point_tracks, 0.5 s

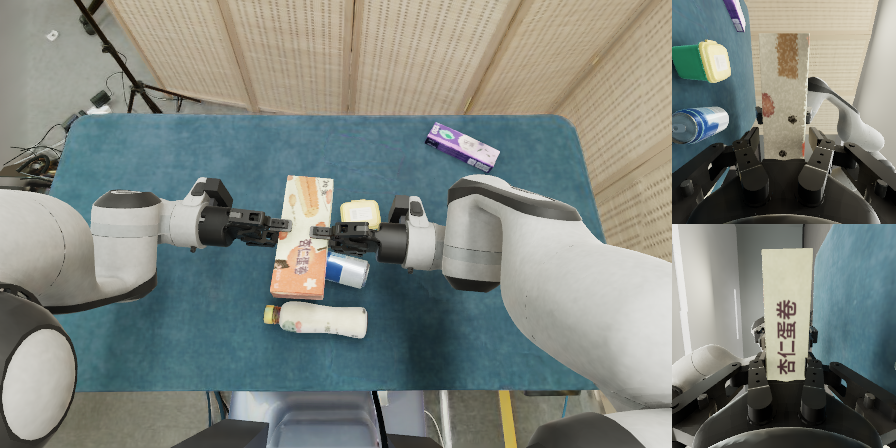R -30 24 670, -100 -8 3, -1 36 93, 39. L -91 16 675, 100 8 -4, -1 -36 -93, 63. Camera 839, 1 -36 -93
0: (384.7, 242.7, 0.667)
1: (319.4, 231.7, 0.642)
2: (320.5, 242.0, 0.698)
10: (224.2, 227.1, 0.680)
11: (284.2, 224.5, 0.636)
12: (290.3, 239.7, 0.713)

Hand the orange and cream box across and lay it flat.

0: (384.7, 242.5, 0.667)
1: (319.8, 235.1, 0.661)
2: (320.2, 238.6, 0.679)
10: (224.3, 229.0, 0.674)
11: (287.6, 232.5, 0.662)
12: (288.9, 236.1, 0.681)
